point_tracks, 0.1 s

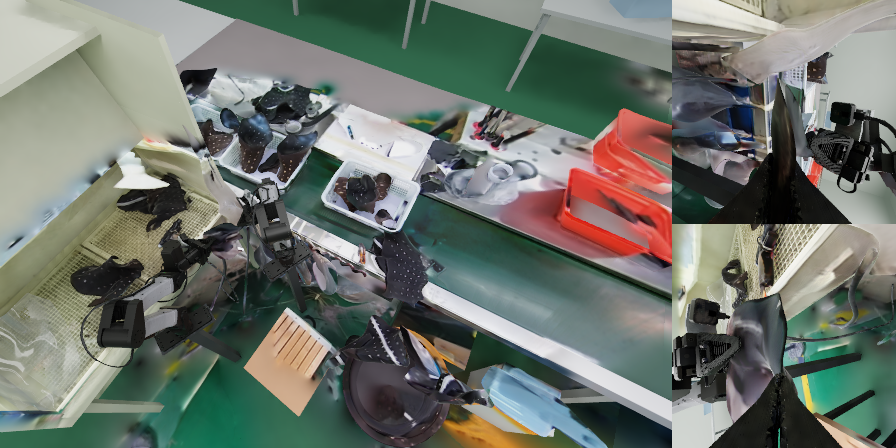R -393 1 1311, -81 50 29, 40 12 91, 2. L -495 66 1279, 41 -51 76, 20 -76 -62, 11. Camera 1315, 0 -51 -86
0: (261.9, 209.0, 1.276)
1: (238.2, 223.8, 1.301)
2: (241.8, 224.5, 1.321)
10: (189.4, 258.2, 1.188)
11: (212.0, 237.6, 1.270)
12: (212.3, 243.3, 1.289)

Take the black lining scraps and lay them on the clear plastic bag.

0: (261.7, 209.2, 1.274)
1: (234.6, 223.4, 1.280)
2: (244.7, 225.4, 1.336)
10: (189.4, 258.0, 1.187)
11: (211.5, 238.0, 1.271)
12: (211.7, 241.7, 1.284)
